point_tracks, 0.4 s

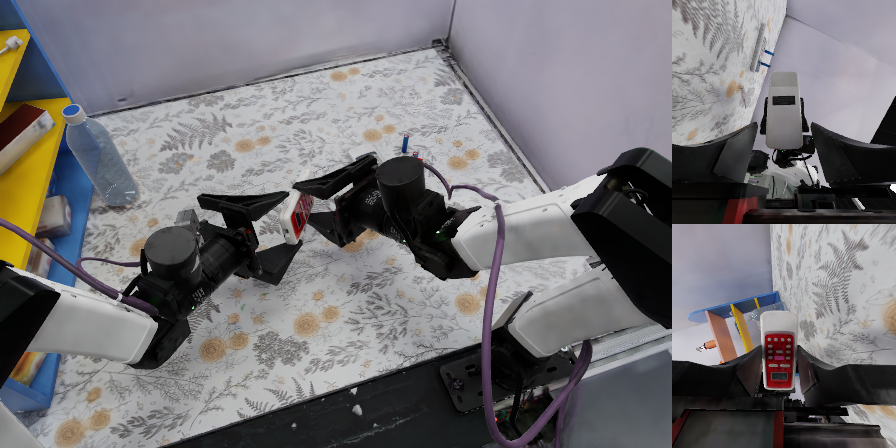R -42 -36 732, -68 -33 65, 18 79 59, 55. L -76 -5 700, 54 -58 61, -19 -79 -58, 83. Camera 702, 0 -57 -82
0: (365.4, 225.9, 0.654)
1: (303.4, 179.8, 0.710)
2: (314.0, 219.7, 0.754)
10: (229.0, 273.0, 0.627)
11: (275.2, 191.4, 0.670)
12: (292.9, 247.4, 0.730)

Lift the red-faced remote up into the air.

0: (365.5, 226.1, 0.654)
1: (304.6, 184.2, 0.715)
2: (313.1, 216.1, 0.750)
10: (229.0, 272.8, 0.627)
11: (278.9, 202.9, 0.681)
12: (289.8, 237.3, 0.718)
